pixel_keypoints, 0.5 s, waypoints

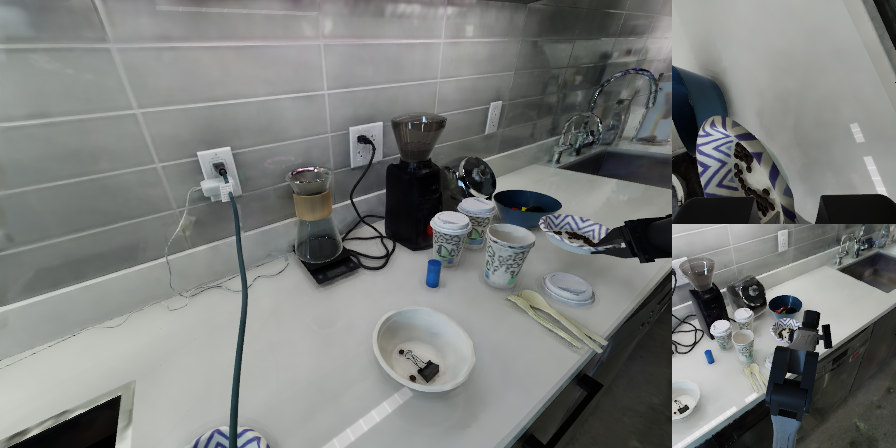R 553 53 574, 6 30 95, 6 95 -30, 9. Camera 433, -7 -88 -47

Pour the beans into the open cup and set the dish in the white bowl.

R826491462761515466766528469
